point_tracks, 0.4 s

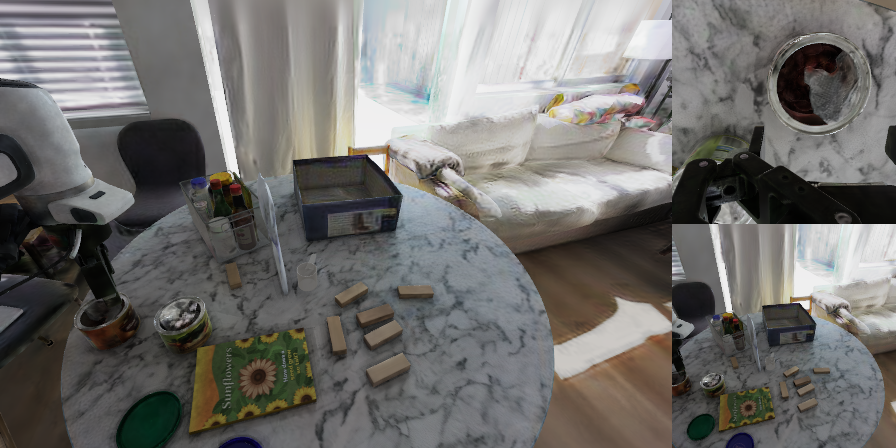R -407 119 531, -5 83 55, -62 -46 63, 88. Camera 504, 1 -82 -57
0: (83.8, 235.9, 0.465)
1: (116.0, 308.5, 0.497)
2: (108.0, 272.7, 0.565)

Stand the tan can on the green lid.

0: (88.6, 237.2, 0.469)
1: (117.4, 310.3, 0.498)
2: (111.2, 274.0, 0.569)
